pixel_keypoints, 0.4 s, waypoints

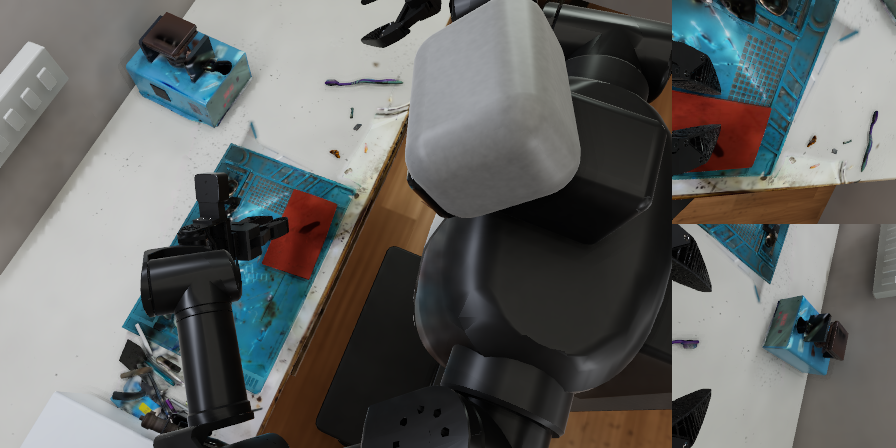R 45 -395 970, -81 20 55, 2 -93 37, 92. L -119 -7 987, 40 -27 88, 91 6 -40, 30. Camera 959, 0 -36 -93

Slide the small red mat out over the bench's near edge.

R579166509525240510526175510 L407519500453495499430493501
